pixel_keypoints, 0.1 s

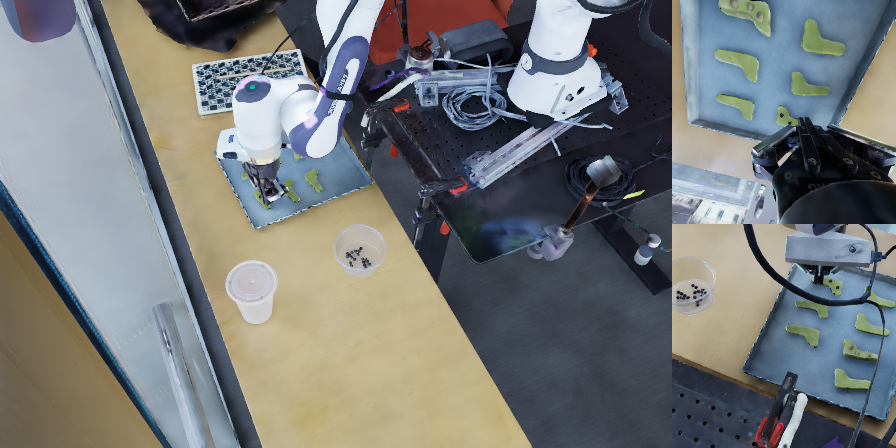R -157 -59 1531, 1 58 82, 68 59 -43, 6. Camera 1241, 0 -58 -82

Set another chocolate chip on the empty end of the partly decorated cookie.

R427411500429458499435465501
